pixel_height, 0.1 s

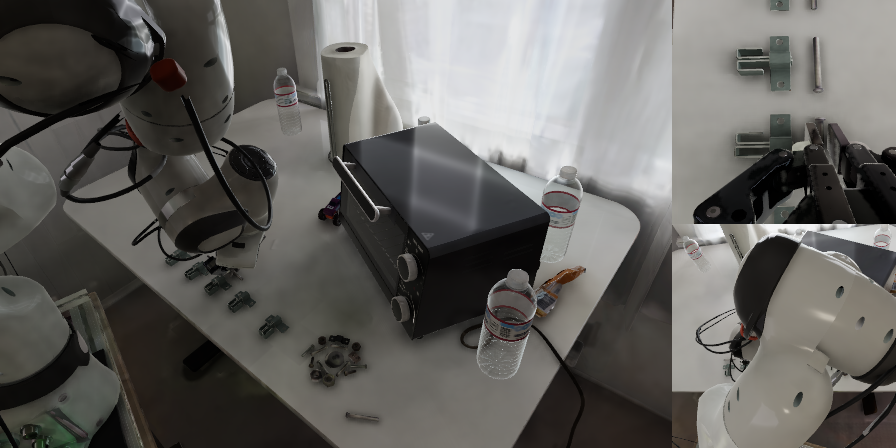R -266 628 671, -35 88 32, 67 0 74, 13. Camera 647, -5 62 78, 100 9 0

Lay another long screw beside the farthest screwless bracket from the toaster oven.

R232265025500500500499
